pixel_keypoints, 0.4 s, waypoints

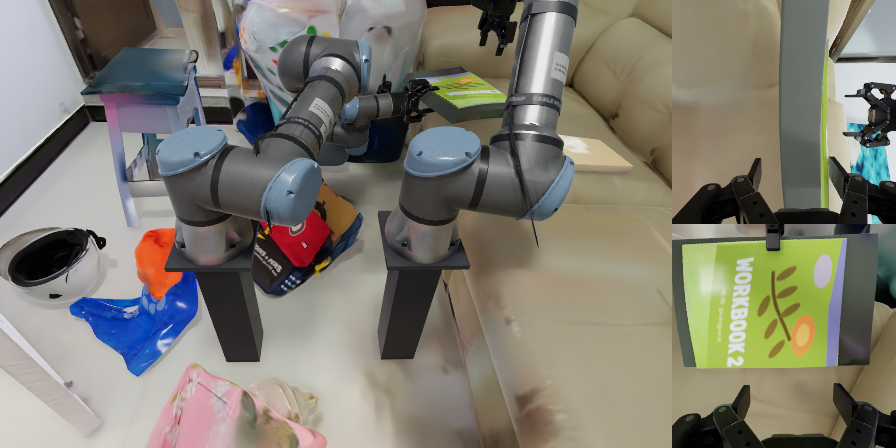R 499 -561 1245, -2 72 69, -31 -66 69, 88. L 329 -415 1278, 95 -19 23, 2 -72 -69, 74. Camera 589, 2 -73 -69

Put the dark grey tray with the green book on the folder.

R673237538671301537652282534 L564320498
